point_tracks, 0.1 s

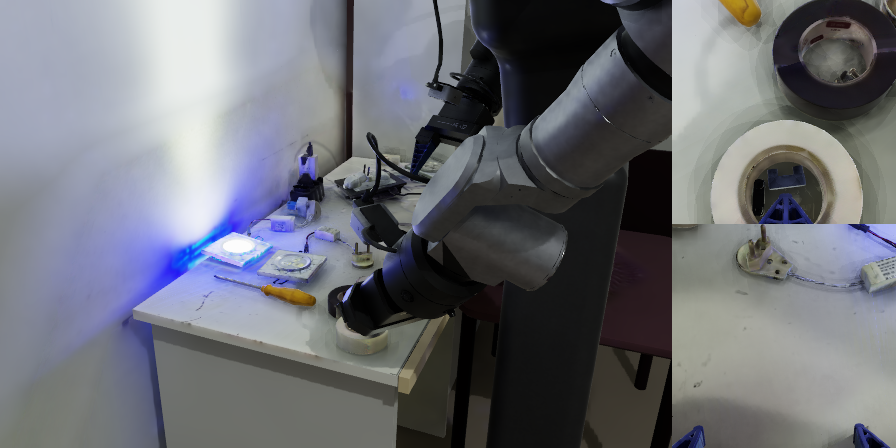R 156 -76 1095, -56 81 -20, -67 -29 69, 68. L 36 127 792, -34 40 85, 88 -18 44, 0. Camera 444, 0 -92 -38
0: (464.4, 124.7, 1.119)
1: (448.2, 185.7, 1.065)
2: (408.8, 173.3, 1.125)
10: (408.4, 297.4, 0.691)
11: (372.4, 325.1, 0.797)
12: (358.5, 329.2, 0.788)

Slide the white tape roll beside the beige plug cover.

0: (464.3, 124.6, 1.119)
1: (448.3, 185.6, 1.065)
2: (408.7, 173.2, 1.125)
10: (431.3, 293.1, 0.700)
11: (395.6, 320.6, 0.807)
12: (381.7, 324.2, 0.799)
